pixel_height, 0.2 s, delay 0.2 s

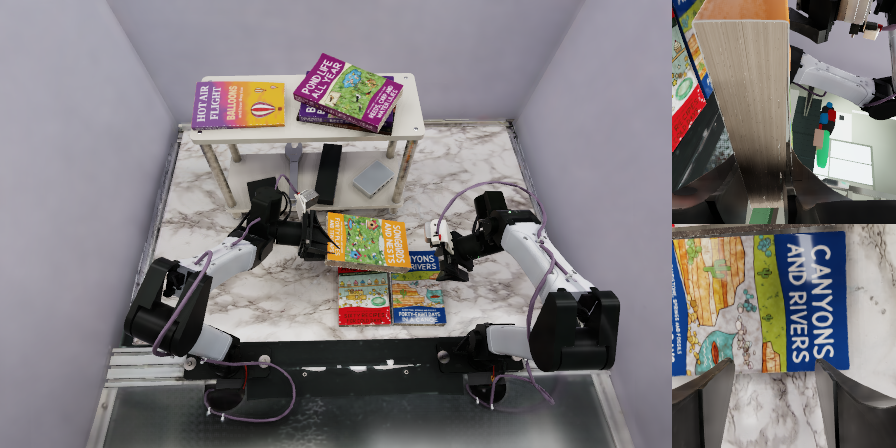R 262 852 359, -67 74 2, 5 1 100, 62. L 5 776 361, 98 22 0, 22 -98 2, 21. Camera 945, 0 87 49, 100 0 0

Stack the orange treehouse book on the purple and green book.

R444266095485514503479 L337241230509490497479
